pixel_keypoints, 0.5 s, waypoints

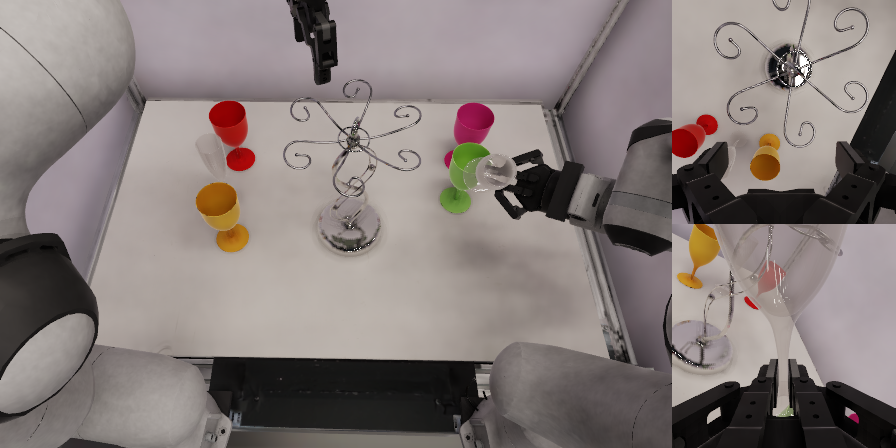R 281 -89 846, -78 -31 55, 29 -95 -12, 8. L -33 -235 646, 0 50 87, 33 82 -47, 85. Camera 947, -1 -50 -87

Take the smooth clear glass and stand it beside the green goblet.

R690514622631496617636485628 L474134505491288502468213506
